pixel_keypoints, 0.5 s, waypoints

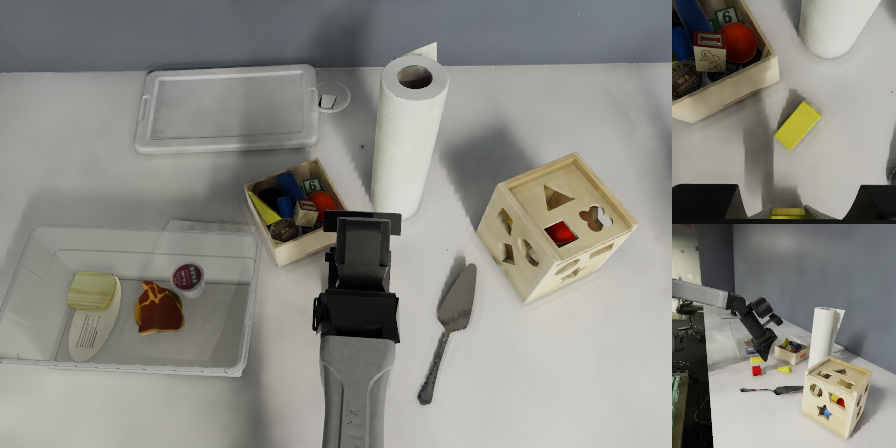R 28 120 755, 3 -7 100, 100 5 -3, 25. Camera 780, -1 -51 -86

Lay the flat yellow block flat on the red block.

R522668502508635502536637502
